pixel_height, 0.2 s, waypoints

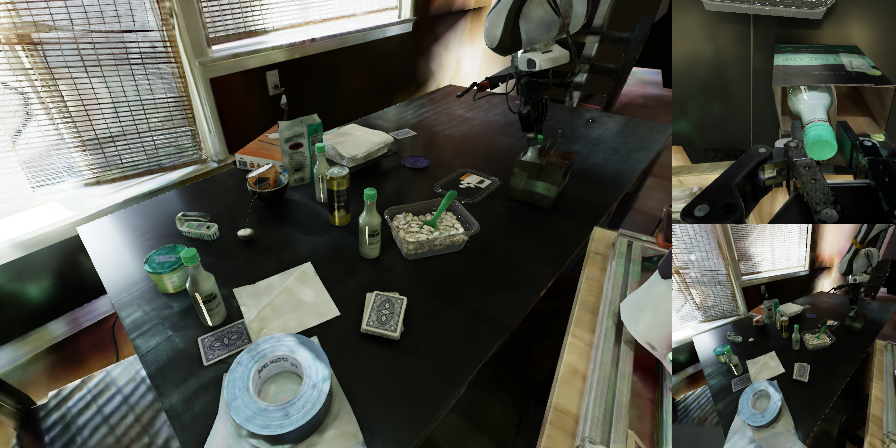R 477 362 814, 22 96 -19, 67 0 74, 34. Camera 520, -3 59 81, 100 5 0

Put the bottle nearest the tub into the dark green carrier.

R535140157499501500527
